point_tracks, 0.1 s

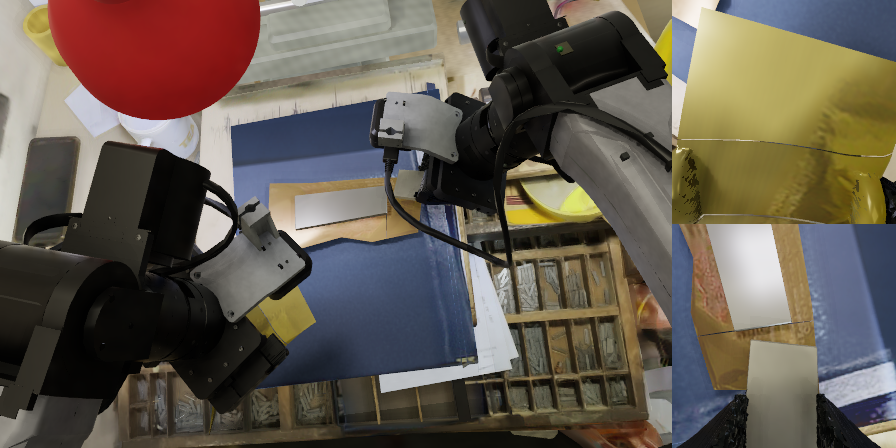R 97 -43 593, -35 26 90, 17 -93 33, 34. L -90 91 513, 22 21 95, 67 67 -30, 83. Camera 710, -15 -35 -92
0: (499.5, 136.8, 0.485)
1: (426.0, 206.3, 0.584)
2: (432.1, 159.5, 0.602)
10: (168.9, 319.2, 0.398)
11: (272.9, 368.5, 0.497)
12: (201.6, 284.9, 0.528)

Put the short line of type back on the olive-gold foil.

0: (499.5, 136.8, 0.485)
1: (426.3, 204.4, 0.585)
2: (431.9, 161.3, 0.601)
10: (221.0, 307.3, 0.419)
11: (302.0, 373.7, 0.512)
12: (253.9, 283.2, 0.549)
